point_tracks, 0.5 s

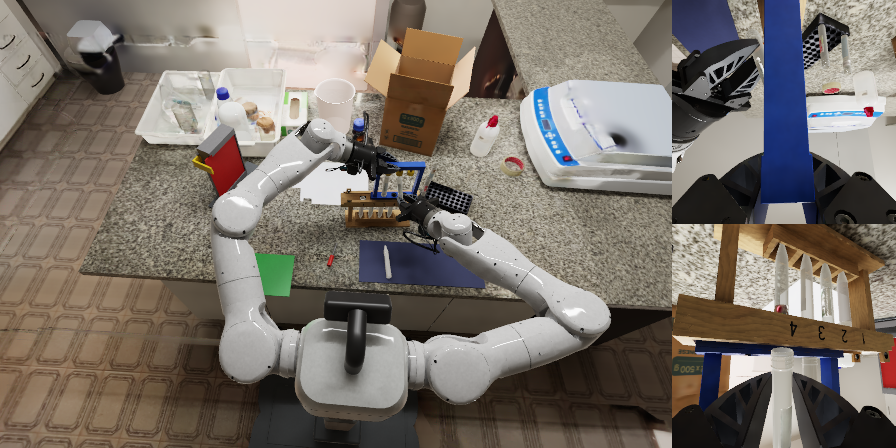R 208 -87 1130, -44 -45 78, -88 40 -27, 15. L 181 -171 1053, 91 21 37, -2 -85 52, 20. Camera 1079, 1 -54 -84
0: (425.4, 212.5, 1.037)
1: (405.9, 194.5, 1.135)
2: (396.8, 198.7, 1.126)
10: (361.6, 154.8, 1.008)
11: (396.6, 161.0, 1.063)
12: (398.0, 171.4, 1.042)

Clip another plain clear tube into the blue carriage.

0: (426.1, 210.1, 1.027)
1: (404.4, 191.2, 1.119)
2: (399.1, 193.6, 1.114)
10: (361.7, 157.1, 1.017)
11: (396.3, 166.3, 1.068)
12: (397.1, 171.4, 1.057)
